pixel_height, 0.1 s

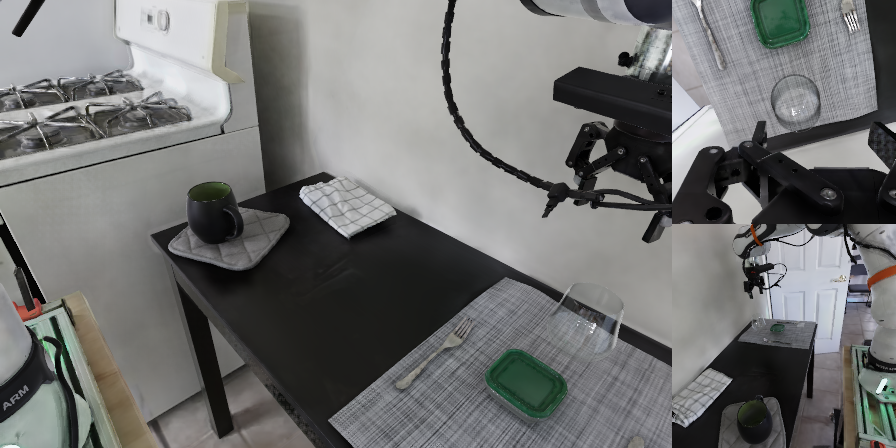R 339 266 424, 0 100 -1, -41 0 91, 83. Camera 507, 0 54 84, 100 0 0

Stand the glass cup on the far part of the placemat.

R605221246500499500501
